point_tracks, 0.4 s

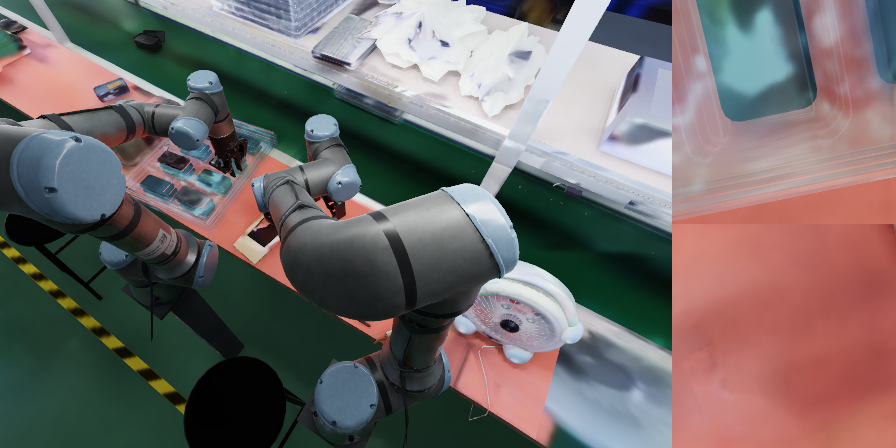R -28 -39 1030, 1 55 83, -60 -66 44, 87. L -313 -167 1097, 1 55 84, 58 -68 44, 28. Camera 944, -1 -55 -84
0: (324.8, 184.0, 0.930)
1: (337.3, 222.6, 1.006)
2: (315.7, 199.0, 1.054)
10: (225.0, 141.7, 0.997)
11: (240.9, 165.7, 1.108)
12: (230.0, 175.1, 1.087)

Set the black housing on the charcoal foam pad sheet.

0: (381.4, 218.8, 0.858)
1: (383.3, 260.6, 0.929)
2: (371.1, 227.4, 0.987)
10: (225.0, 141.6, 0.997)
11: (240.9, 165.6, 1.108)
12: (229.9, 175.1, 1.086)
